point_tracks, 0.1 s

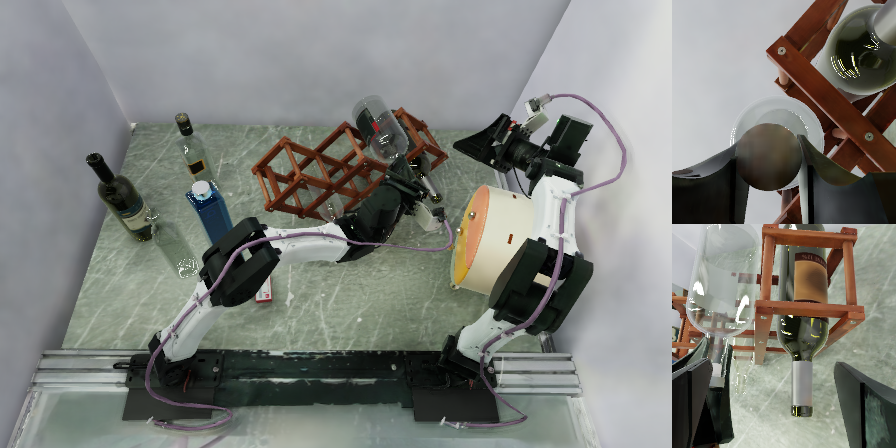R 300 -168 904, -59 -53 61, 68 9 73, 87. L 151 -134 928, 54 -70 47, -7 51 85, 30. Camera 947, 4 -52 -85
0: (517.5, 172.6, 0.830)
1: (460.0, 142.9, 0.865)
2: (480.8, 153.5, 0.943)
10: (376.3, 201.0, 0.872)
11: (399.9, 172.3, 0.949)
12: (404.4, 158.4, 0.906)

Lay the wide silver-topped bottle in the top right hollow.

0: (517.5, 172.5, 0.830)
1: (460.1, 142.8, 0.865)
2: (480.9, 153.5, 0.943)
10: (375.1, 207.7, 0.892)
11: (398.5, 179.0, 0.966)
12: (400.5, 173.3, 0.950)
